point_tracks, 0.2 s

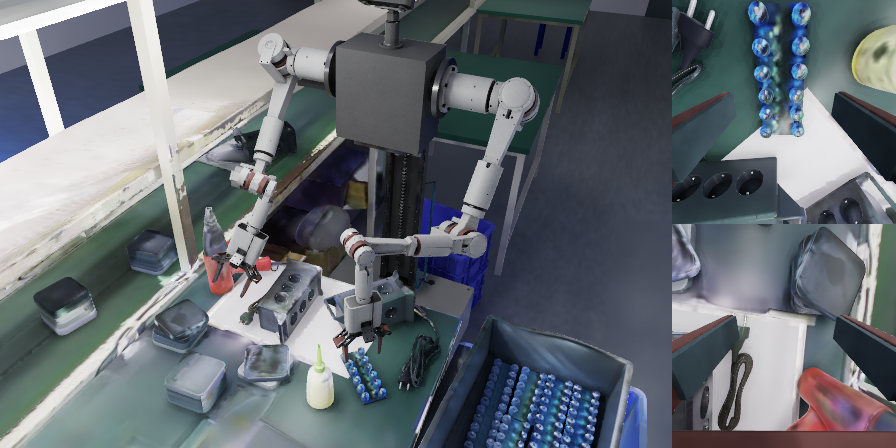R -295 178 1578, -41 84 35, -88 -46 8, 78. L 65 332 1455, 0 82 57, -94 19 -27, 78. Camera 1166, 0 -83 -56
0: (243.4, 252.9, 1.537)
1: (243.6, 297.6, 1.574)
2: (212.4, 280.8, 1.582)
10: (362.7, 321.1, 1.386)
11: (343.3, 360.7, 1.441)
12: (379.6, 350.8, 1.468)

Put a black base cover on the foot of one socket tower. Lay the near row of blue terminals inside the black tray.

0: (241.8, 255.9, 1.531)
1: (241.2, 299.7, 1.574)
2: (209.7, 282.5, 1.577)
10: (362.7, 321.1, 1.386)
11: (343.3, 360.8, 1.441)
12: (379.6, 351.0, 1.467)
